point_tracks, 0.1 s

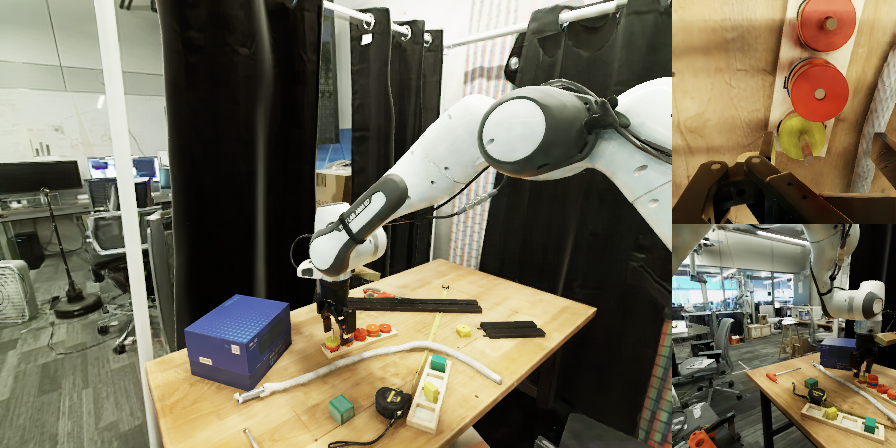R 0 288 840, 4 97 23, 57 17 -80, 67. Camera 532, -2 -97 -24
0: (334.2, 293.2, 0.812)
1: (326.9, 329.2, 0.874)
2: (346.3, 344.4, 0.805)

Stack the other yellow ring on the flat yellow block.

0: (332.2, 294.9, 0.824)
1: (324.4, 330.0, 0.887)
2: (343.3, 345.3, 0.818)
